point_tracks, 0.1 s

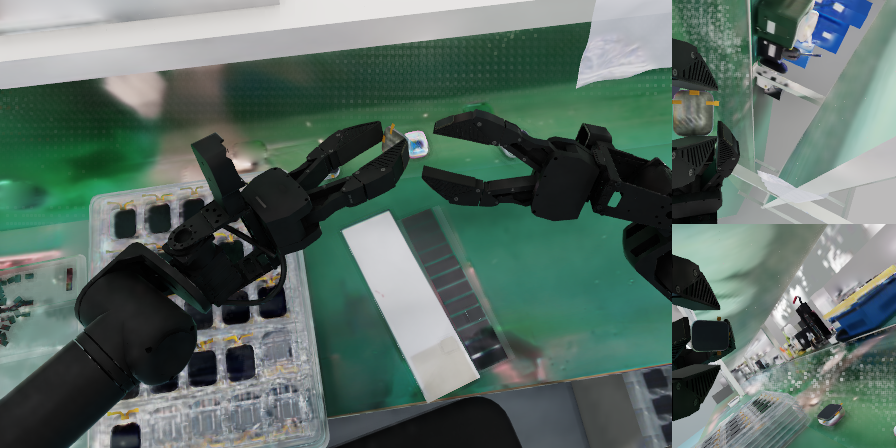R 118 -86 629, -97 -24 11, -14 83 55, 53. L 59 -93 612, 81 -54 23, 54 53 -66, 44. Camera 753, 0 -37 -93
0: (537.5, 174.5, 0.615)
1: (442.9, 122.9, 0.609)
2: (428.1, 178.7, 0.649)
10: (301.4, 198.5, 0.584)
11: (404.6, 155.8, 0.591)
12: (370.9, 131.9, 0.633)

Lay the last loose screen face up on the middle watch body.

0: (519.6, 169.2, 0.616)
1: (424.9, 117.9, 0.609)
2: (411.3, 173.3, 0.649)
10: (301.6, 198.4, 0.584)
11: (403.0, 154.5, 0.593)
12: (372.7, 133.1, 0.631)
